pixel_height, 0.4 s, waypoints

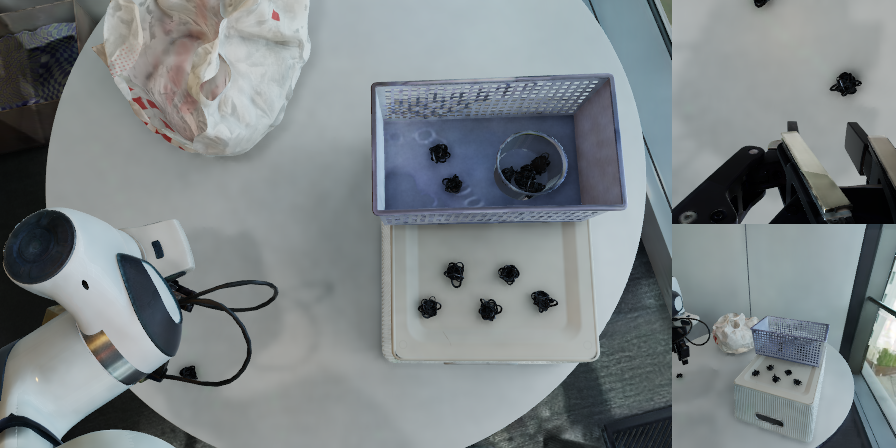R -298 829 70, -1 100 -3, -92 1 40, 40. Camera 933, -7 98 19, 100 7 0

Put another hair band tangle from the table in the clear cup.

R157296028503501499499
